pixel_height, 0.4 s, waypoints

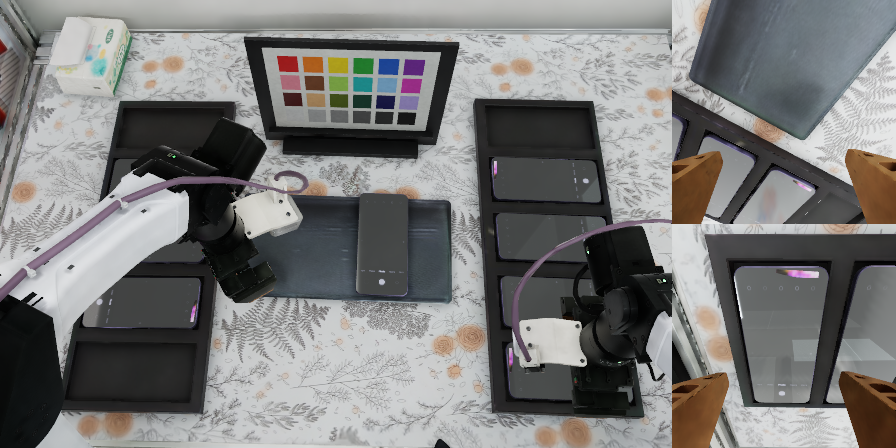R 296 797 171, 0 100 -1, 4 1 100, 88. L -151 779 320, 6 99 10, 50 6 -86, 97. Camera 863, -2 91 42, 100 2 0

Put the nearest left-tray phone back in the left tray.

R579363066500500500501 L316239082491434501501
